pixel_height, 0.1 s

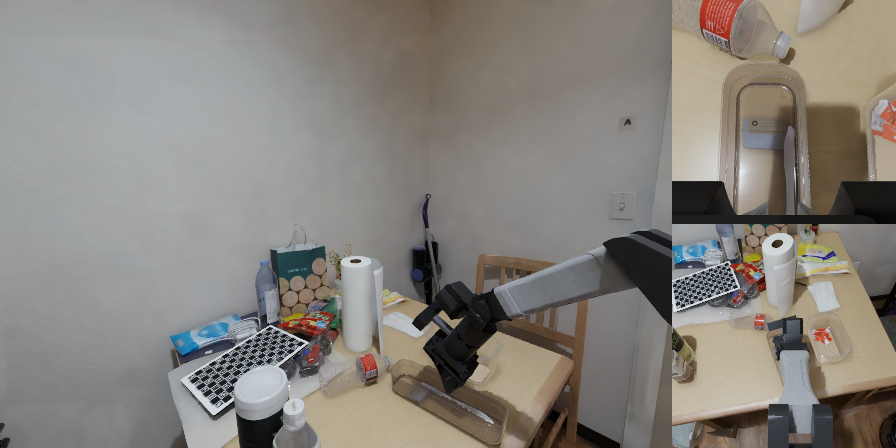R 247 468 553, -32 85 41, 71 -7 70, 26. Camera 525, -1 14 99, 100 4 0

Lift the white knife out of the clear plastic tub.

R449370090508500506501
